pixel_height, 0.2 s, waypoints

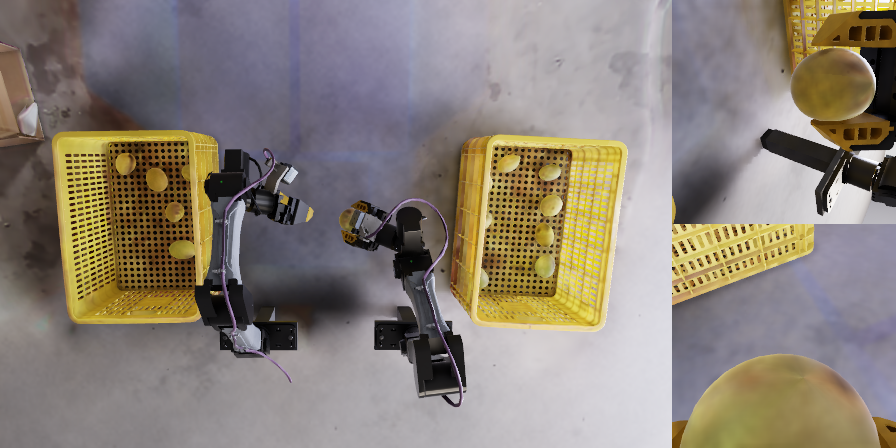R 36 1235 -164, -82 49 29, 38 9 92, 58. L -88 1190 -130, 80 56 -21, 54 -83 -14, 83. Camera 1500, 0 99 -14, 100 0 0

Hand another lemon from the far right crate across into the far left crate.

R340219288511491511494 L305212325501500497501
